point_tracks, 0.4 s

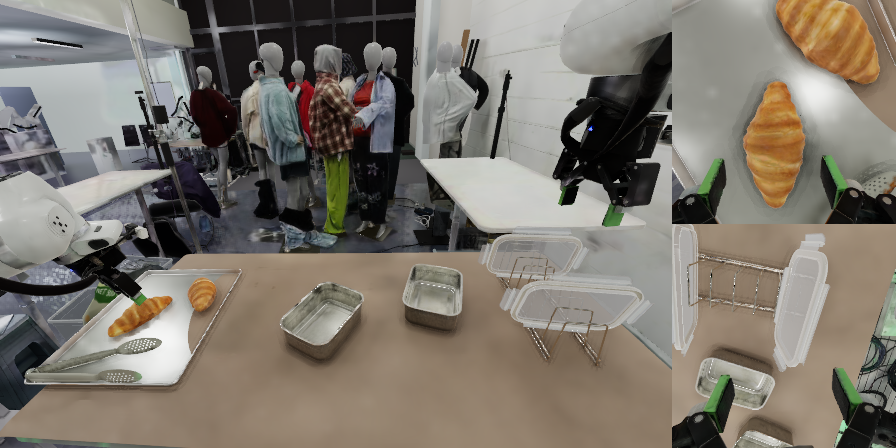R 433 -16 502, 5 91 42, 6 42 -91, 81. L -498 179 709, 20 75 64, 87 17 -46, 80. Camera 504, -5 -91 -42
0: (609.7, 144.3, 0.452)
1: (563.5, 204.7, 0.548)
2: (612.8, 227.4, 0.457)
10: (97.2, 264.8, 0.633)
11: (144.0, 303.0, 0.686)
12: (121.7, 291.4, 0.732)

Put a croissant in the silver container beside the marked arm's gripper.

0: (609.9, 144.2, 0.452)
1: (563.7, 204.7, 0.548)
2: (613.0, 227.4, 0.456)
10: (104.2, 284.5, 0.651)
11: (151.7, 318.0, 0.707)
12: (130.6, 305.3, 0.756)
